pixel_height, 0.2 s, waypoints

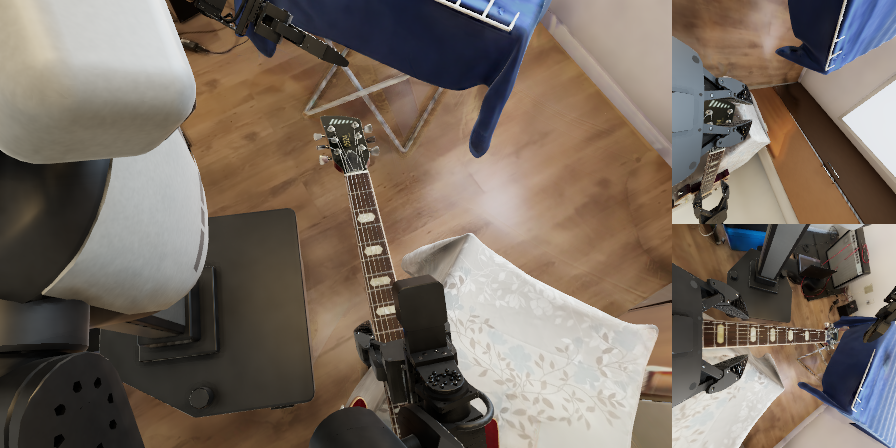R 85 684 72, -8 87 49, 98 -1 18, 69. L 12 713 544, 89 31 -34, 2 -77 -64, 27. Camera 749, 0 95 31, 100 0 0

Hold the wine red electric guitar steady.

R391318057501501501499 L342061035500500500499
